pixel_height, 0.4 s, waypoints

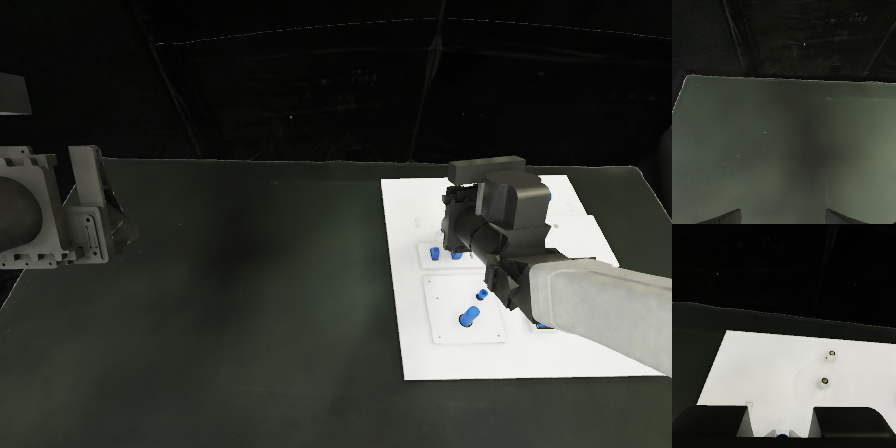R 189 496 327, -9 53 84, 99 -1 11, 10. L -264 305 194, 0 67 75, 100 -1 1, 73. Camera 539, -1 83 56, 100 2 0

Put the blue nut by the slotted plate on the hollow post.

R448230037495500500490 L096234234
